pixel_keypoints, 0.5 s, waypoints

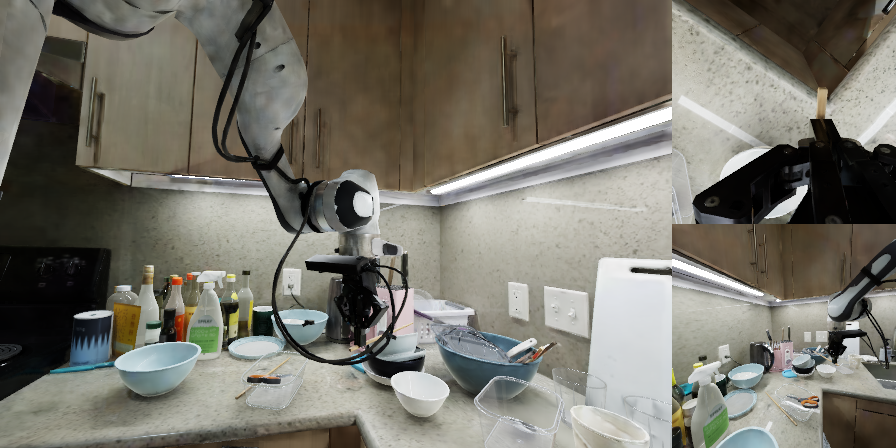R 50 239 565, 0 100 -7, -73 5 69, 4. Camera 374, 3 -100 8

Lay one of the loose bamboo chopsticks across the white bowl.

R562634478564727477557721475
